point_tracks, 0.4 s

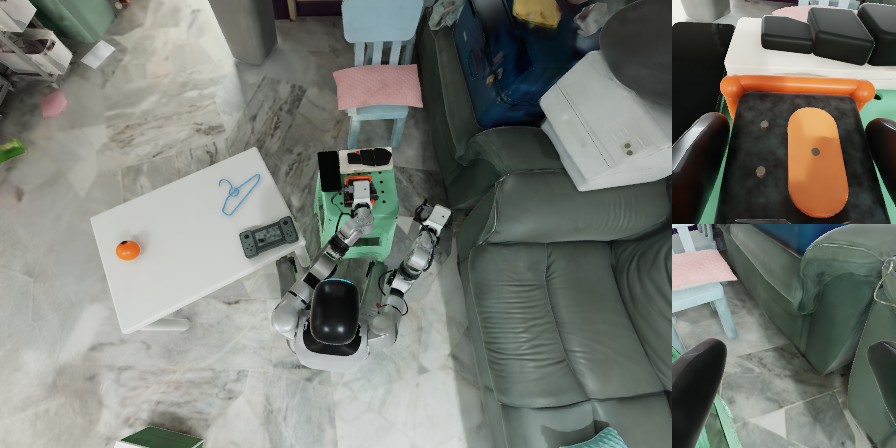R 333 -53 968, 45 -70 55, 88 44 -16, 78. L 78 -127 1005, -4 -72 69, 100 -7 -1, 77. Camera 1549, 1 -34 -94
0: (427.7, 234.2, 0.902)
1: (424.1, 201.2, 0.976)
2: (452.2, 214.3, 0.960)
10: (362.8, 211.2, 0.922)
11: (373.4, 185.6, 1.004)
12: (344.9, 187.6, 1.005)

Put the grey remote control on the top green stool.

0: (427.7, 234.2, 0.902)
1: (424.1, 201.3, 0.976)
2: (452.2, 214.3, 0.960)
10: (363.7, 211.0, 0.900)
11: (374.6, 184.8, 0.982)
12: (345.1, 186.9, 0.983)
